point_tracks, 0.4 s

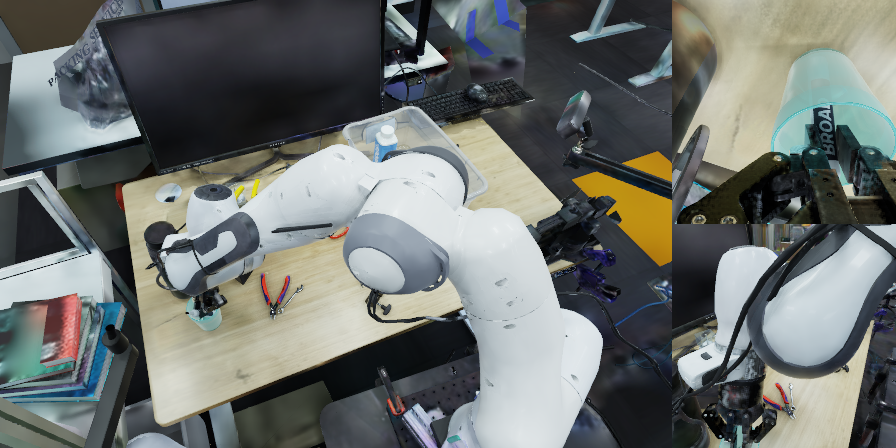R -313 199 1019, -26 75 61, 74 56 -38, 16. Camera 1004, 0 -61 -79
0: (205.0, 274.4, 0.946)
1: (196.1, 304.7, 1.026)
2: (206.0, 314.6, 1.012)

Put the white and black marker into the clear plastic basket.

0: (198.5, 268.0, 0.912)
1: (192.4, 302.2, 0.989)
2: (197.9, 307.8, 0.981)
